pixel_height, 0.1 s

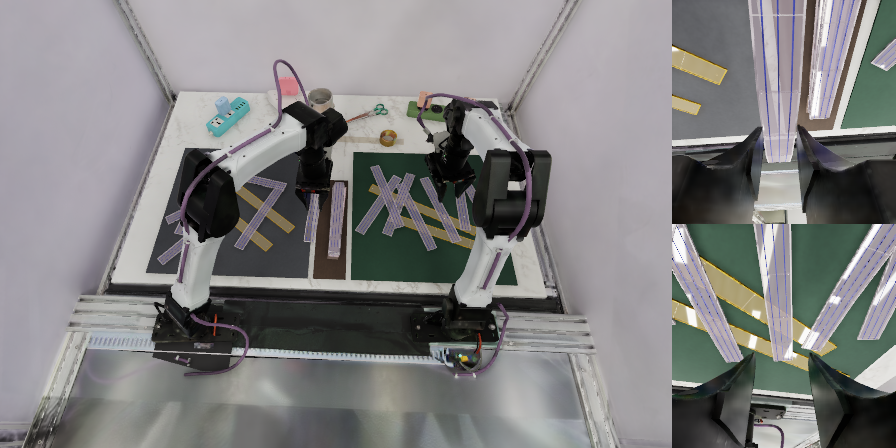R 288 783 528, 1 100 2, 97 -1 24, 44. L -61 759 482, 3 100 -2, 99 -3 -11, 27. Camera 866, -1 87 49, 100 1 0

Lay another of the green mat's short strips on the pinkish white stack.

R448198070496498501501 L314203109500495504490
